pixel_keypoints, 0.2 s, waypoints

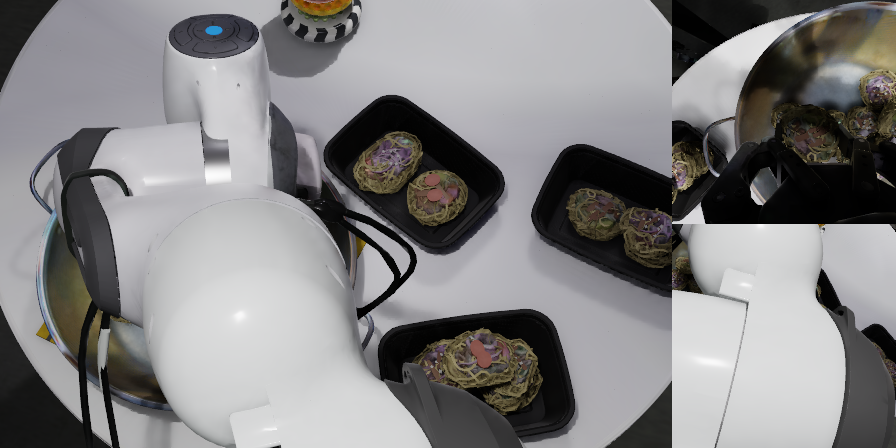R -110 69 1078, -5 63 77, -77 -52 38, 64. Camera 1105, 0 -47 -88

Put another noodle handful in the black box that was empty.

R425453475443582488413544475
